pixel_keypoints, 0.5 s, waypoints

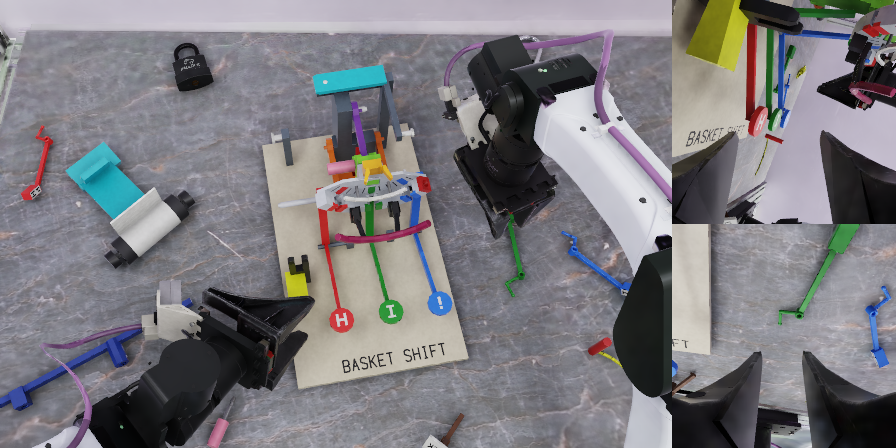R 214 -5 835, 1 37 93, 91 -39 15, 30. L -47 114 781, 49 -53 69, 16 -72 -67, 60. Camera 868, -1 -42 -91

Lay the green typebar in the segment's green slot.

R693433541660500540700488528 L400750500464612502457671498
